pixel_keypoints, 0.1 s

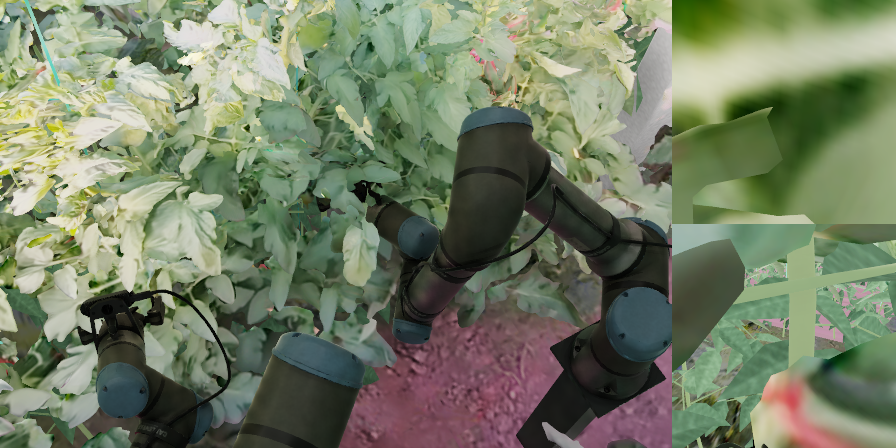R -36 -108 1772, -64 -47 61, 73 -61 31, 10. L -391 138 1523, -23 -40 89, 96 -25 13, 87. Camera 2193, 0 -48 -88

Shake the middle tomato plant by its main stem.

R525474494485440495491431493 L287663500315602500260624500
